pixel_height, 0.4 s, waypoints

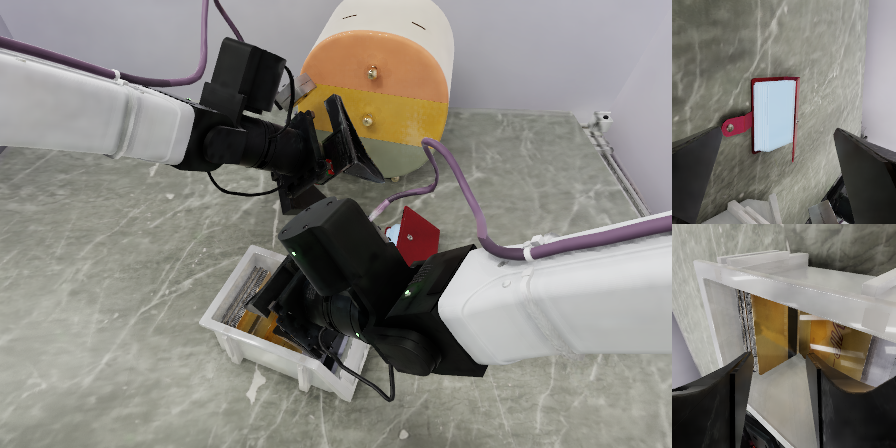R -65 443 252, -49 68 55, 67 70 -26, 46. L 30 401 419, 74 55 39, 64 -76 -14, 92. Camera 501, 2 75 66, 100 -3 0

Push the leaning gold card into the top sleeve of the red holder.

R271315050499500498500 L350189100501500501501
